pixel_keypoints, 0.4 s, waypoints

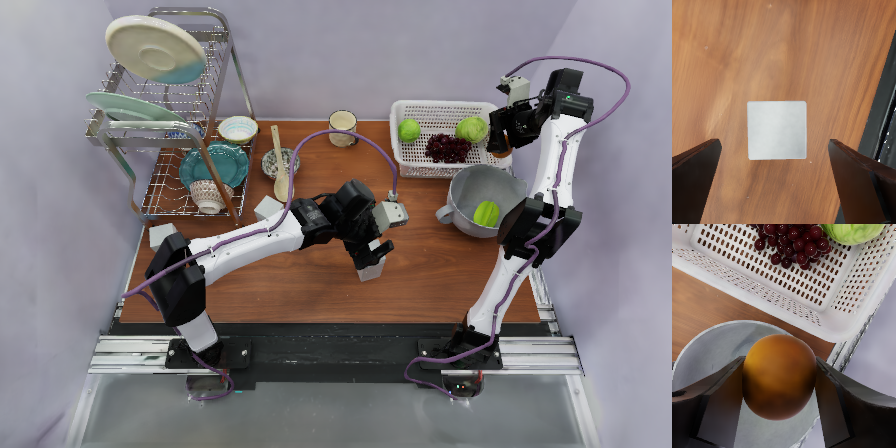R 417 -208 948, -26 -13 96, 90 -38 20, 53. L 81 47 882, 66 18 73, 28 84 -46, 86. Camera 965, 1 -48 -88

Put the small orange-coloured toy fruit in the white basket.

R679365587645366581656363570
